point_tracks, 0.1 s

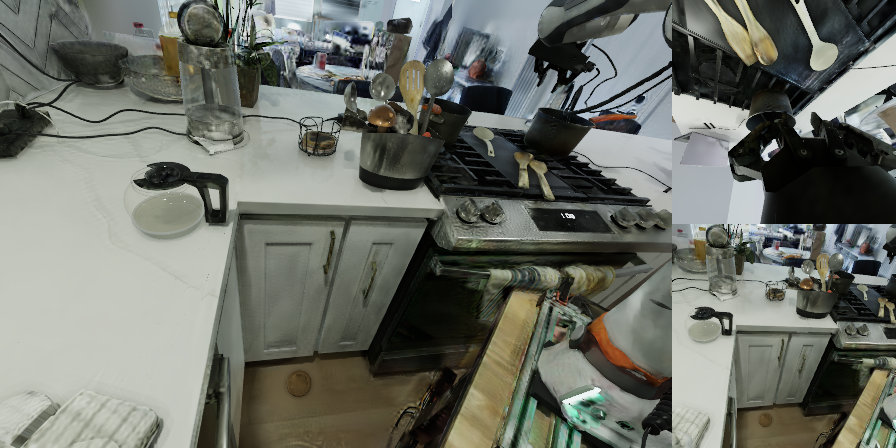R 686 -448 913, 23 41 88, -61 -65 46, 45. Camera 379, 15 -76 -63
0: (565.9, 50.3, 0.807)
1: (557.5, 90.0, 0.898)
2: (538.4, 81.5, 0.928)

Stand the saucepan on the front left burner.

0: (548.8, 46.8, 0.786)
1: (539.7, 91.9, 0.868)
2: (522.5, 82.6, 0.903)
